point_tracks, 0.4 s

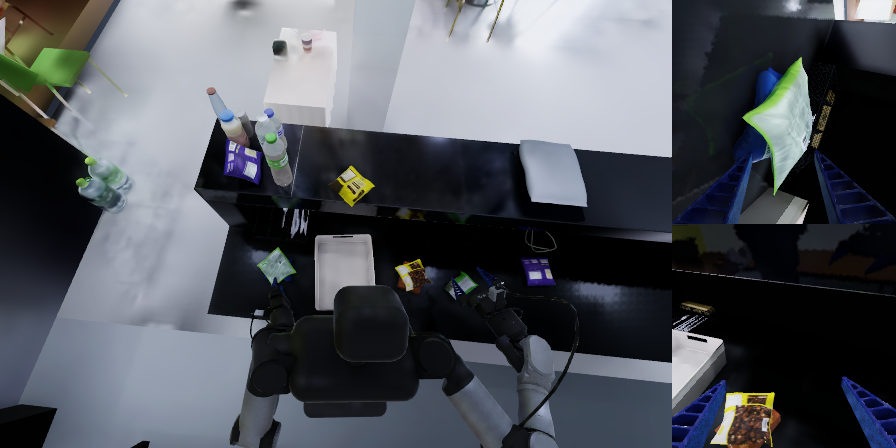R 463 180 987, -36 -73 58, 93 -32 17, 103. L -249 254 1191, -29 -59 76, -29 -70 -65, 59. Camera 1281, 1 -36 -93
0: (489.0, 304.9, 0.918)
1: (451.2, 280.8, 0.977)
2: (480.7, 268.5, 0.998)
10: (282.1, 305.7, 1.101)
11: (274.0, 277.8, 1.165)
12: (281.9, 288.1, 1.217)

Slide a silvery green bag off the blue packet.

10: (281.8, 302.2, 1.117)
11: (274.6, 275.5, 1.186)
12: (281.3, 284.5, 1.231)
